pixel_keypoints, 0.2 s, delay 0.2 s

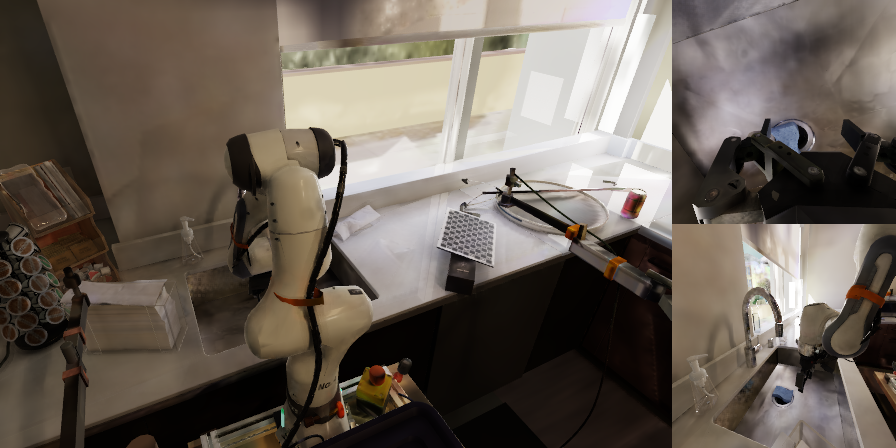R -206 254 1344, -1 83 56, -99 7 -13, 89. Camera 904, 0 -85 -53

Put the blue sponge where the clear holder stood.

R442578553461614553427619550
